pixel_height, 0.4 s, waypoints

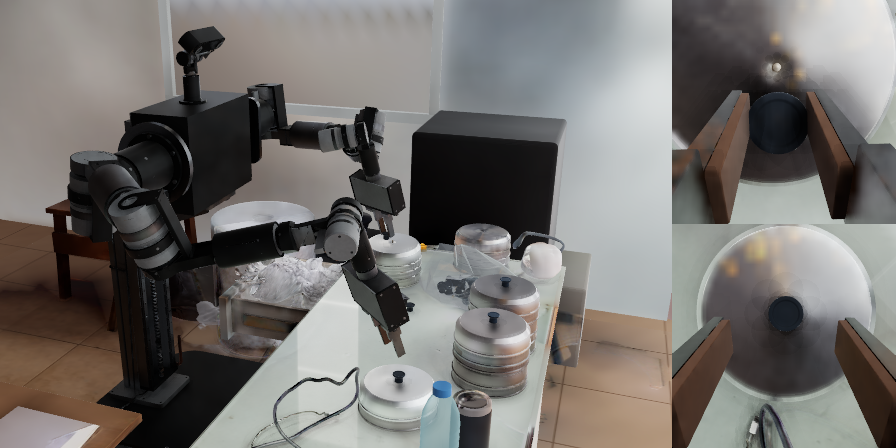R 107 704 1272, 31 94 15, 43 1 -90, 44. L 134 709 1887, 24 95 21, 67 -1 -74, 23. Camera 852, 0 34 94, 100 0 0

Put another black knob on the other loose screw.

R393344148500500500501 L387233139500500501477
